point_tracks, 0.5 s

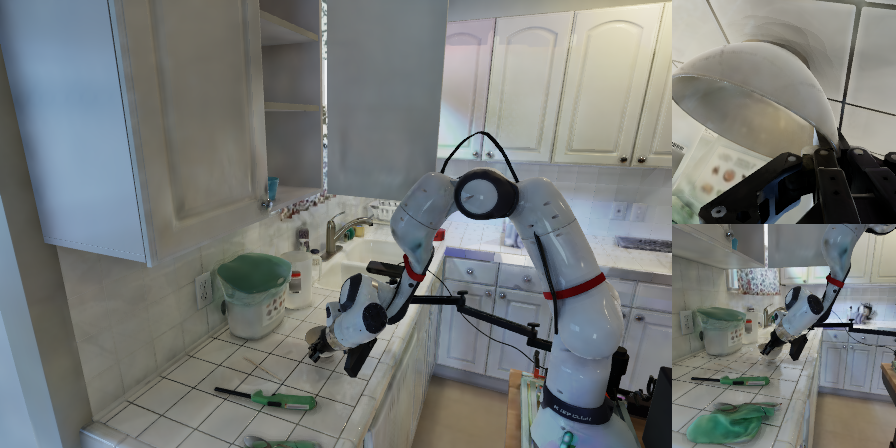R -69 377 1148, -46 46 76, -51 57 -65, 7. Camera 736, 0 -96 -27
0: (331.2, 338.9, 1.057)
1: (315.7, 344.4, 1.157)
2: (310.9, 351.2, 1.139)

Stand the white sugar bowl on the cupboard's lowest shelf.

0: (331.3, 332.3, 1.052)
1: (315.3, 339.2, 1.150)
2: (311.6, 344.3, 1.136)
